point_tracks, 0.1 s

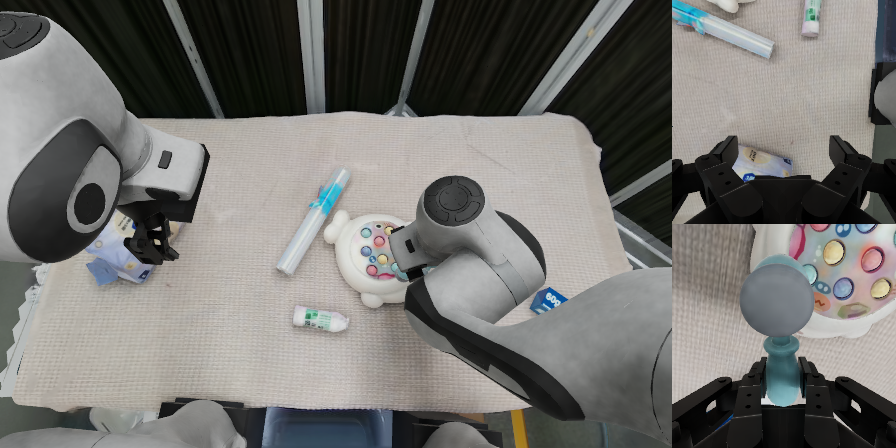R 211 71 729, 22 31 93, -28 -89 36, 27. L -236 4 546, -1 41 91, -10 91 -40, 85. Camera 827, 2 -39 -92
0: (443.9, 244.3, 0.617)
1: (445.4, 270.3, 0.720)
2: (436.3, 248.6, 0.737)
10: (141.2, 186.8, 0.436)
11: (169.8, 259.5, 0.525)
12: (188.6, 196.0, 0.567)

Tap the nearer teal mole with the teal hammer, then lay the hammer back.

0: (454.5, 275.7, 0.608)
1: (447.1, 293.4, 0.715)
2: (443.5, 283.7, 0.723)
